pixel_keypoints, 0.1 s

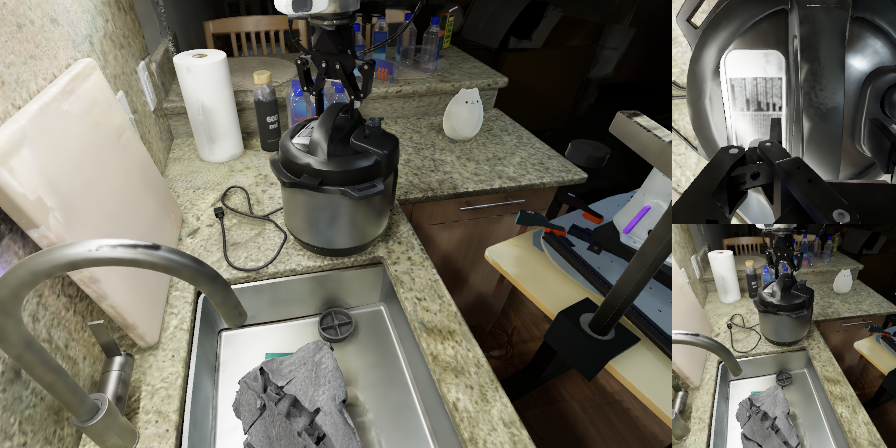R 2 -208 680, 3 76 65, 92 23 -32, 60. Camera 555, -1 -77 -64

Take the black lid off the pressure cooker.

R499235504482333499518342505
